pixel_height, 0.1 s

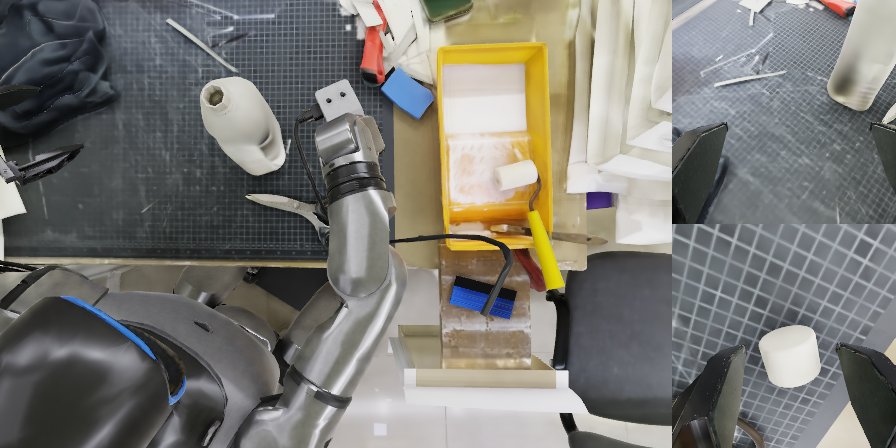R -8 685 113, -6 99 9, 92 2 39, 49. L -355 492 122, 62 61 49, 63 -2 -78, 82. Camera 698, -5 100 0, 100 5 0

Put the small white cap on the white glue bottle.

R359152016500502497501 L051121206
